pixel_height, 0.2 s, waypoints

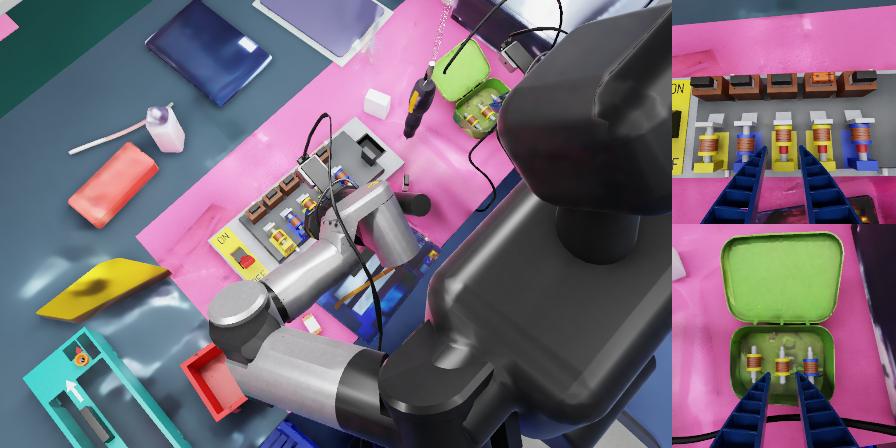R 341 1076 641, -33 87 38, 76 0 65, 25. L -35 1058 402, -38 83 41, 73 0 69, 31. Camera 1150, 0 94 33, 100 0 0

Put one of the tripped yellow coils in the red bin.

R500103074500500500501 L315207082500500500499
